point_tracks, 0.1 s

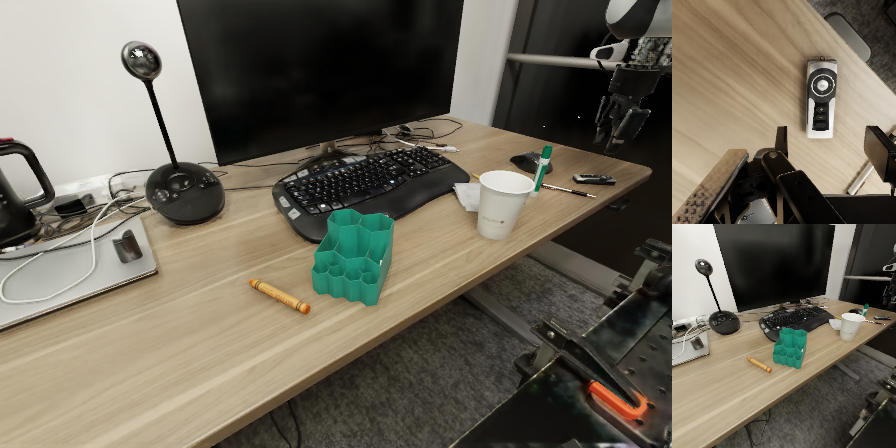R 615 -179 748, 3 84 54, -24 53 -81, 58. Camera 367, -4 -84 -54
0: (629.7, 89.9, 0.682)
1: (598.3, 140.1, 0.779)
2: (613.1, 151.7, 0.716)

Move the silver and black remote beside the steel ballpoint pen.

0: (633.0, 87.5, 0.674)
1: (601.7, 138.8, 0.771)
2: (617.1, 150.2, 0.707)
